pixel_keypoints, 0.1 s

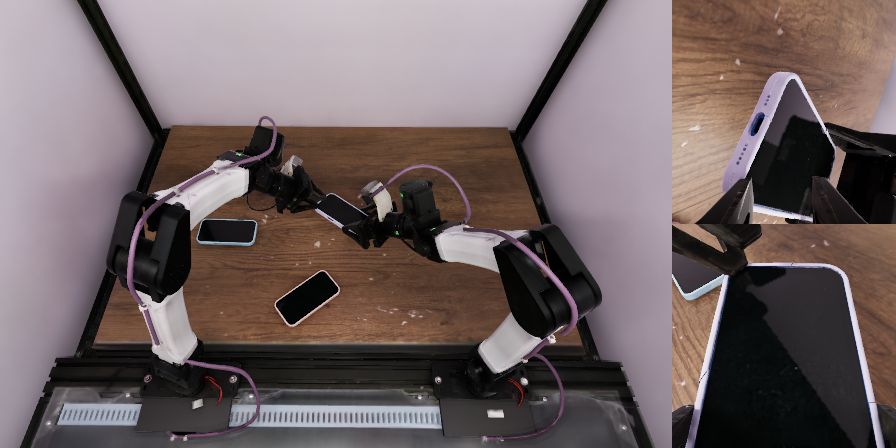R 48 -8 888, -77 -9 63, 58 -53 62, 75. L -43 -56 882, 73 25 63, 64 -58 -51, 26. Camera 845, 1 -54 -84

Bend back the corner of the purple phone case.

R563501499511506505528480492 L439440494486455495476471492
